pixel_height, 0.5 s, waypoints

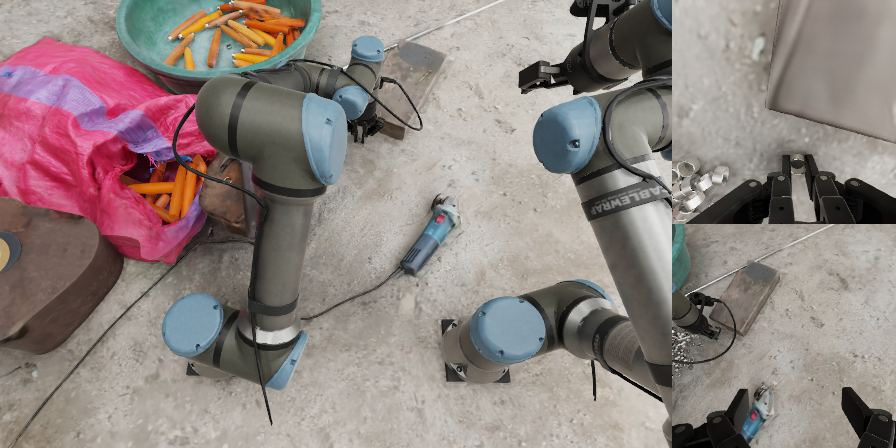R 375 543 545, 0 87 50, 100 1 -2, 88. L 63 962 776, 0 100 -1, 98 0 -20, 17. Camera 977, -1 89 45, 100 1 0

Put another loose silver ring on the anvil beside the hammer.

L347131094501500500483
